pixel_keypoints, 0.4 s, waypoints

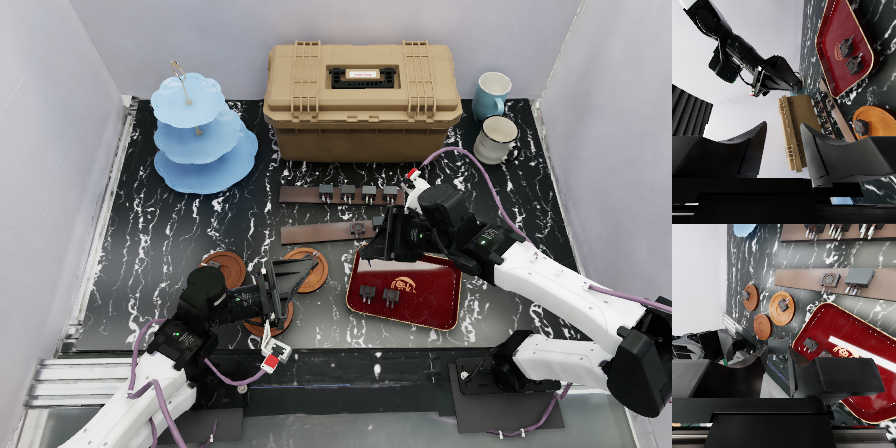R 75 49 876, -69 -5 72, 72 7 69, 31. L -55 88 814, 96 -15 25, -17 41 89, 54. Camera 946, 0 -49 -87

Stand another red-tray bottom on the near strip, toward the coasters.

R560516543523509578540508554 L383593510437592547448553570
